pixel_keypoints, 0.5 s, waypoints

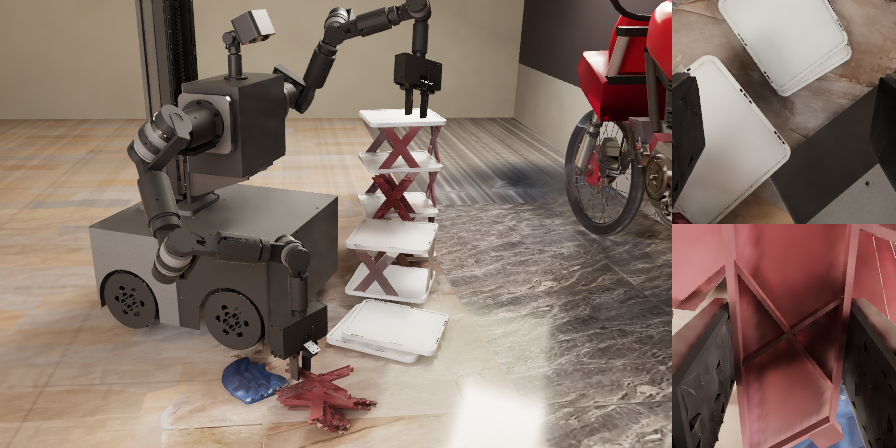R -87 363 1620, 0 94 34, -65 27 -71, 31. L 238 -331 1945, -6 100 -3, -79 -6 -62, 52. Camera 973, 0 -94 -34

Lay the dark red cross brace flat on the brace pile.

R465666501469726494464732508 L582274500572331501587337499
